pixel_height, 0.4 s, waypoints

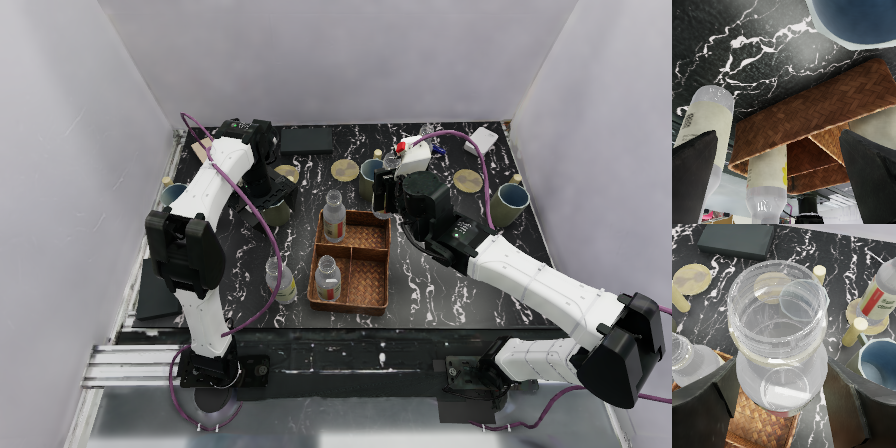R 113 595 452, -25 27 93, 97 -1 26, 59. L -152 709 432, 0 100 -2, 65 2 76, 90. Camera 853, -1 86 50, 100 1 0

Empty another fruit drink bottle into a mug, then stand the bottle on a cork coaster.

R427165291508532504459 L276218144500499500501
